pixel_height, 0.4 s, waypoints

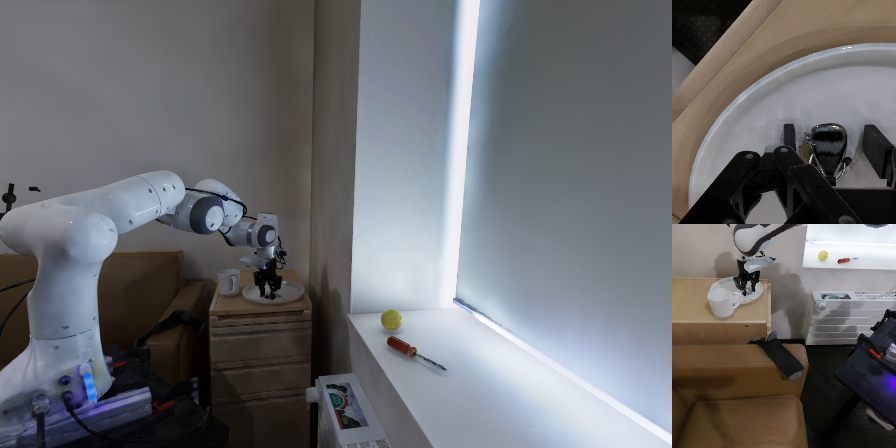R -275 496 1416, -1 100 0, -84 -1 54, 55. Camera 553, 0 13 99, 100 -2 0

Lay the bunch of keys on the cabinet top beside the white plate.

R268296056499501500494
